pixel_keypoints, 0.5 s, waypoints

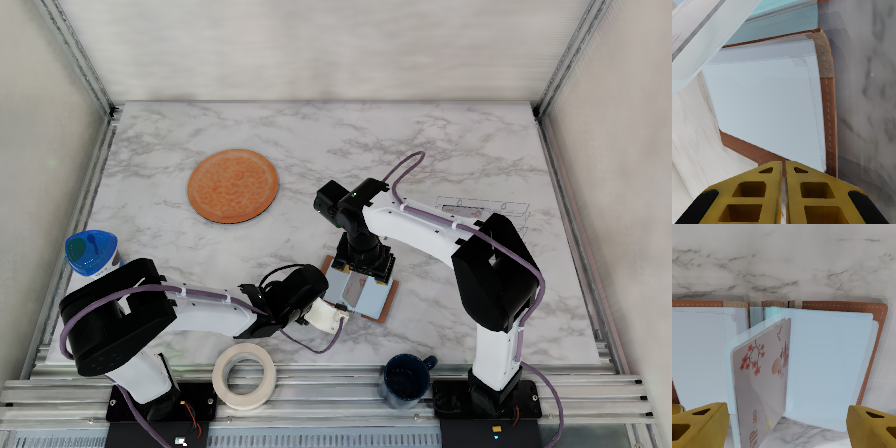R 56 102 960, 5 55 83, 94 26 -23, 58. L -39 134 995, 35 -12 93, -43 86 27, 0. Camera 944, 1 -51 -86

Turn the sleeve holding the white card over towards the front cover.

R537531487525573487560586481 L458621510479607511484592510
